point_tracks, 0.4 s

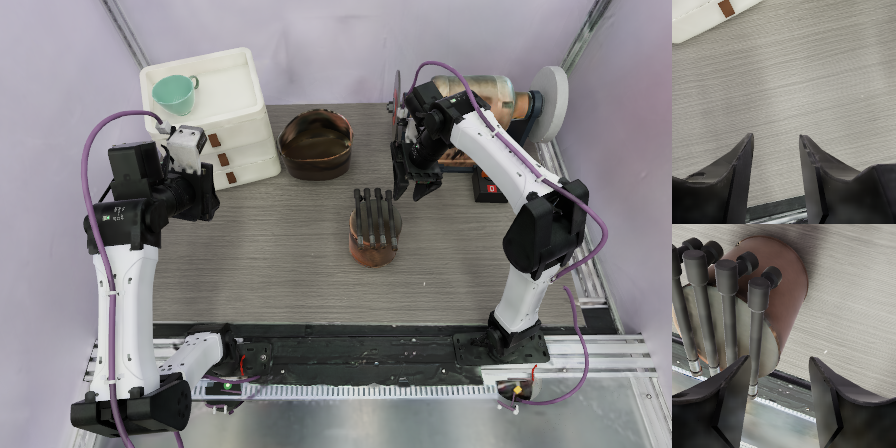R 155 -68 871, -27 39 88, 96 -2 30, 44. L -248 -49 756, 20 -33 92, 97 17 -15, 32. Camera 909, -4 -49 -87
0: (432.2, 165.1, 0.765)
1: (392.8, 193.3, 0.861)
2: (419.0, 193.5, 0.880)
10: (170.3, 218.2, 0.645)
11: (219.4, 200.9, 0.752)
12: (194.5, 196.5, 0.759)

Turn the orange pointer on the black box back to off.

0: (459.5, 154.4, 0.777)
1: (418.9, 186.2, 0.871)
2: (440.4, 177.2, 0.897)
10: (170.2, 218.4, 0.645)
11: (219.6, 201.1, 0.752)
12: (194.4, 196.6, 0.759)
